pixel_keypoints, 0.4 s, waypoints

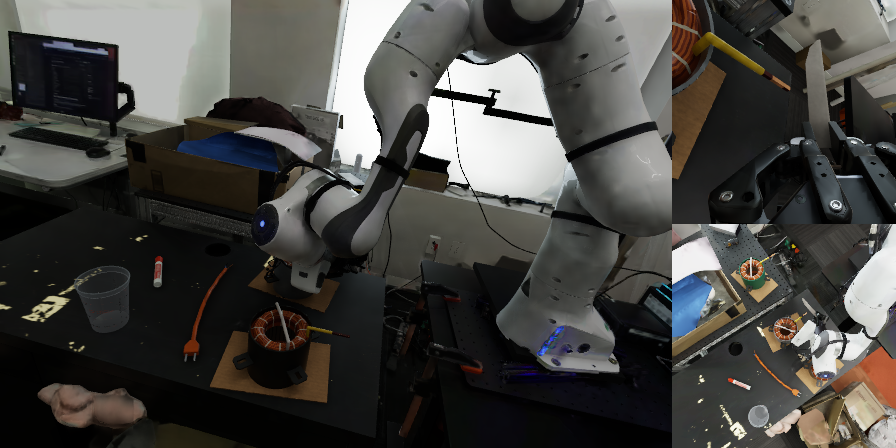R 53 105 809, 49 30 82, 79 -54 -27, 19. Camera 572, 16 -88 -44

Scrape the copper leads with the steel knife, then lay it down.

R504524496524545496531541499
